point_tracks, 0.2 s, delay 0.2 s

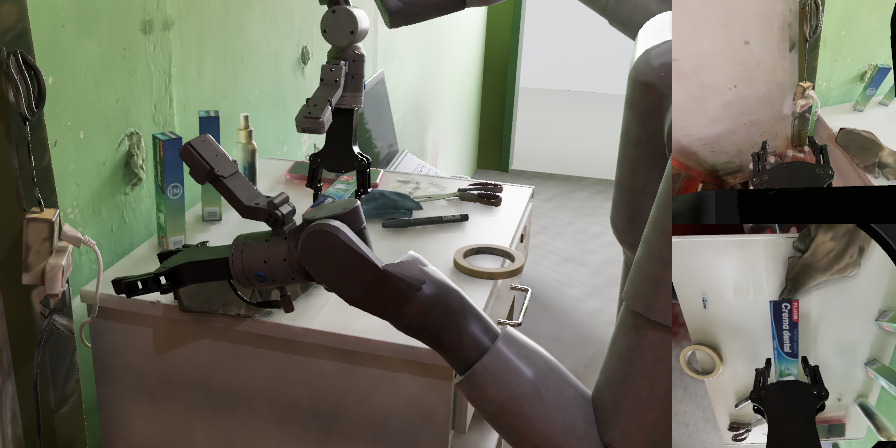R 3 -38 1361, -5 98 21, -95 -11 28, 56. L -211 52 998, -85 11 52, 46 -34 82, 72. Camera 572, 0 -93 -38
0: (342.3, 119.3, 1.335)
1: (362.2, 201.5, 1.350)
2: (313.9, 196.1, 1.372)
10: (230.7, 261.4, 0.936)
11: (170.4, 256.0, 1.036)
12: (117.7, 287.7, 0.960)

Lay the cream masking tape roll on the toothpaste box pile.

0: (344.1, 103.9, 1.326)
1: (364.2, 187.0, 1.341)
2: (315.3, 181.7, 1.362)
